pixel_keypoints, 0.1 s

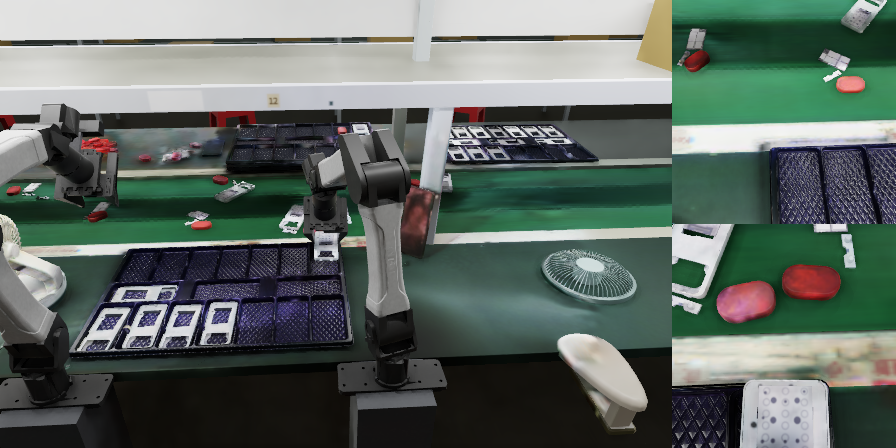R -27 46 1220, 0 44 90, 100 -2 1, 56. L -528 -46 1048, -2 24 97, 100 -2 2, 73. Camera 677, 0 -88 -48

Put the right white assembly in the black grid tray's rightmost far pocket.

R489500491481530492494529492 L236444500286469500244470500
